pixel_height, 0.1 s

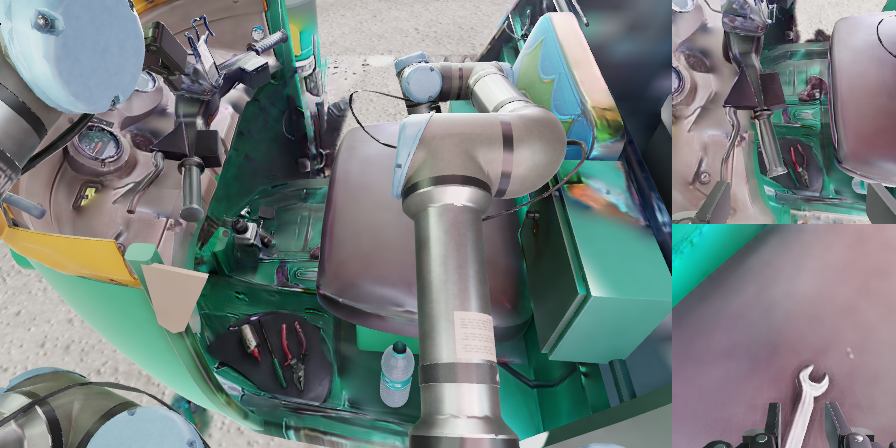R 232 808 843, 29 82 -49, -86 0 -51, 33. L -252 303 519, 4 87 50, 100 1 -9, 87. Camera 840, -3 74 67, 100 5 0

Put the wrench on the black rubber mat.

R446188033500500500499 L143084537500500500501
